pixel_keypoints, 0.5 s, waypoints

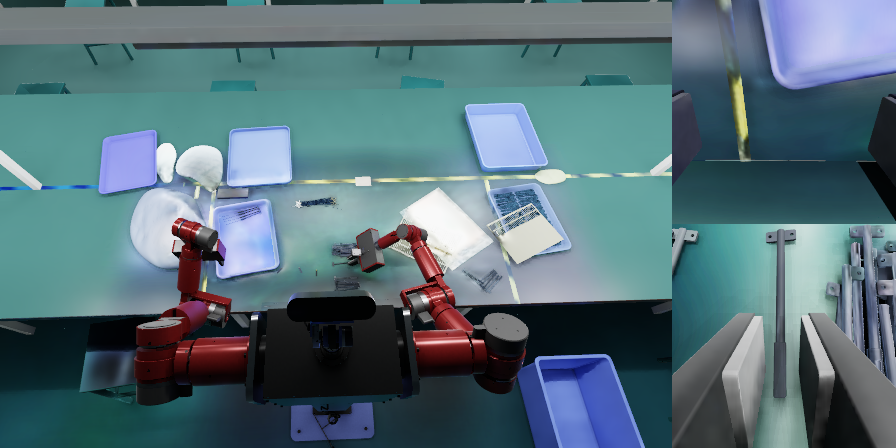R 64 147 1467, -65 44 62, -13 -87 47, 15. L -455 135 1310, 0 45 89, 100 -2 1, 78. Camera 1376, 1 -48 -88

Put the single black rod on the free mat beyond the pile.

R537537501516558503515551499
